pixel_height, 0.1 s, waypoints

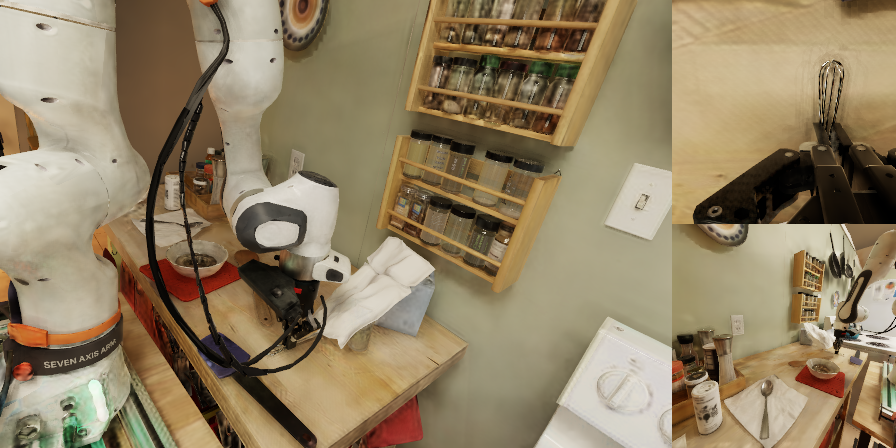R 2 506 590, 0 100 0, -67 0 74, 9. Camera 522, 7 37 92, 98 -19 0

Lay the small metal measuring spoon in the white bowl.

R289338022500500500491
